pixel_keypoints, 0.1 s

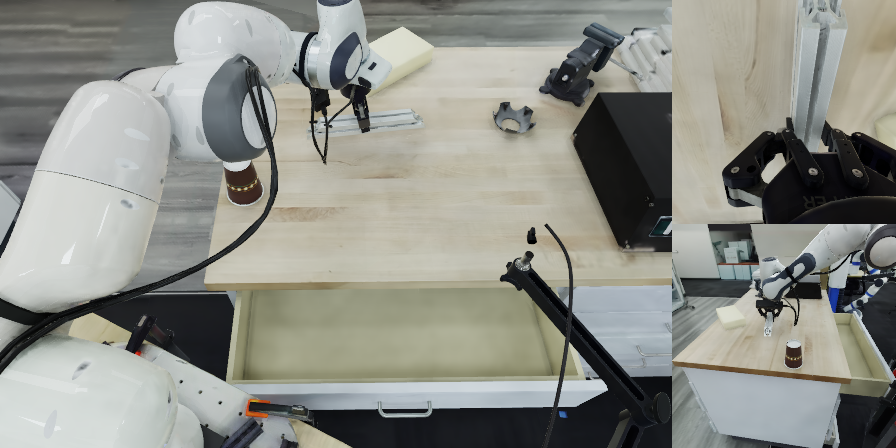R 69 -254 1107, 20 47 86, -14 -85 50, 39. Camera 831, 0 -57 -82

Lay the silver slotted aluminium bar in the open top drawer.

R522314468530371479528363462
